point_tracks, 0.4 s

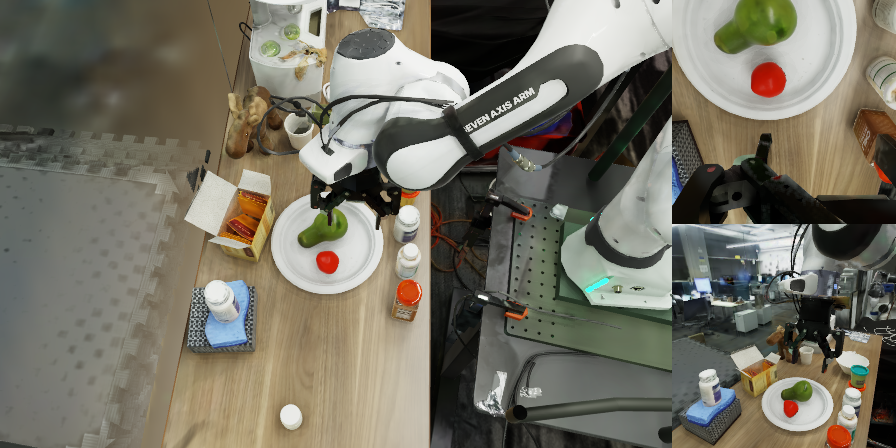R 30 -3 926, -2 62 78, 100 8 -4, 71. Camera 1000, 0 -45 -89
0: (357.5, 172.3, 0.832)
1: (326.9, 220.0, 0.928)
2: (381.3, 224.4, 0.924)

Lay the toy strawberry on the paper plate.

0: (364.4, 167.2, 0.823)
1: (333.4, 216.2, 0.919)
2: (388.1, 220.3, 0.914)
